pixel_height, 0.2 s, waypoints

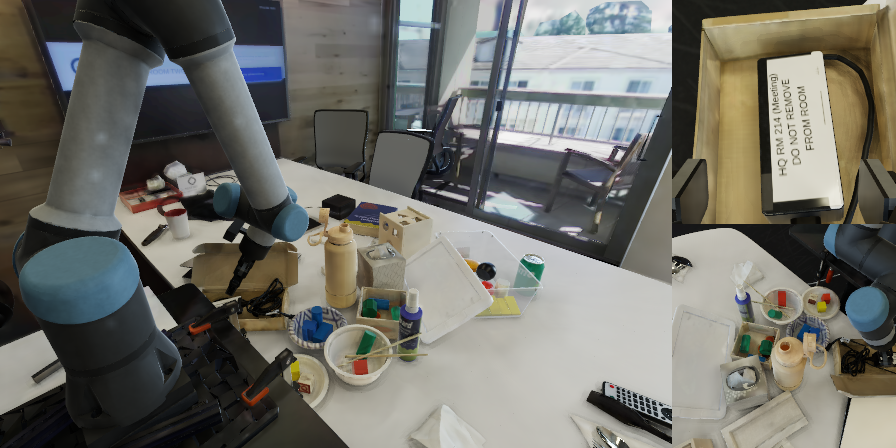R -282 531 719, -52 85 -10, -2 10 99, 61. Camera 645, -1 44 90, 100 2 0

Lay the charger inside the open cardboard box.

R235267168501500499501
